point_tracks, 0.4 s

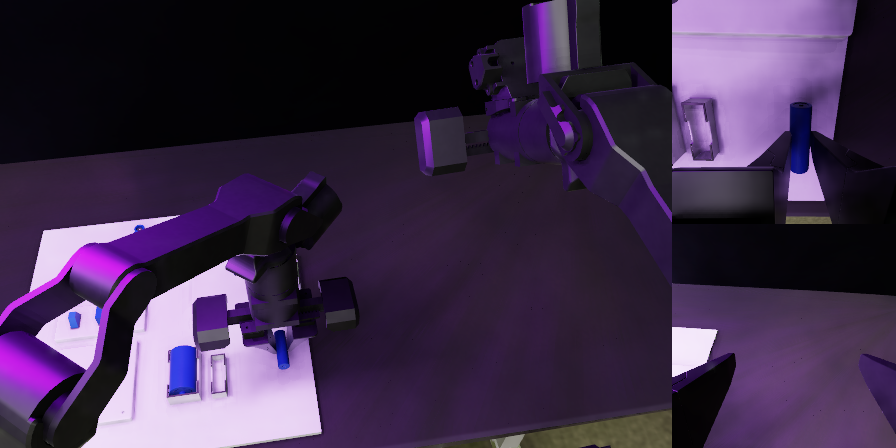R 160 -101 659, -18 -14 97, 97 -16 15, 85. L -69 151 743, 0 67 74, 98 -13 12, 11. Camera 706, 0 -67 -75
0: (535.1, 132.1, 0.542)
1: (435.3, 139.5, 0.651)
2: (524.8, 126.1, 0.667)
10: (272.8, 288.5, 0.654)
11: (292.6, 343.6, 0.745)
12: (268.1, 347.4, 0.741)

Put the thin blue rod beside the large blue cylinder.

0: (535.0, 132.2, 0.542)
1: (435.3, 139.6, 0.651)
2: (524.9, 126.2, 0.667)
10: (223.1, 298.0, 0.644)
11: (244.4, 353.4, 0.734)
12: (228.0, 355.8, 0.732)
